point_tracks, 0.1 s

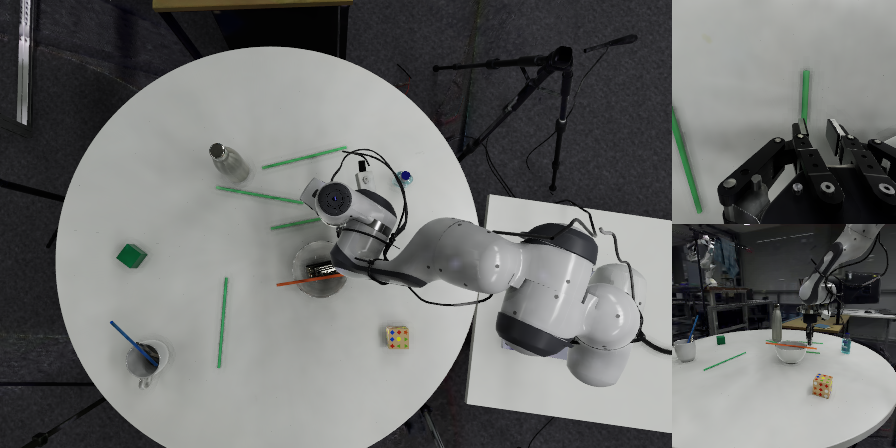R 6 -23 1337, 3 7 100, 19 98 -7, 27. Camera 1389, 0 -9 -100
0: (337.2, 211.3, 1.218)
1: (336.7, 207.2, 1.339)
2: (340.0, 224.0, 1.336)

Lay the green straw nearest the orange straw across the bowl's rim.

0: (333.9, 209.9, 1.243)
1: (332.4, 206.8, 1.364)
2: (335.8, 223.1, 1.360)
